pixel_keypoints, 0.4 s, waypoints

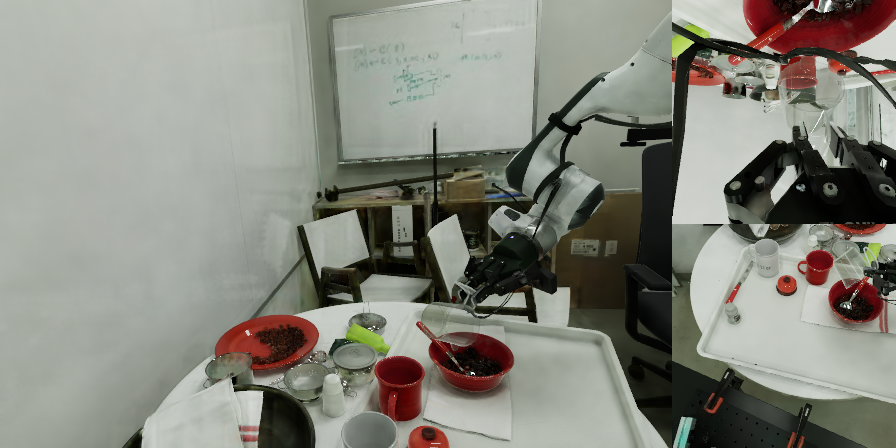R 263 139 747, -77 57 -29, 47 19 -86, 24. Camera 520, -7 -97 -24

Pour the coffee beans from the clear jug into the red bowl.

R675558507632607488640612516
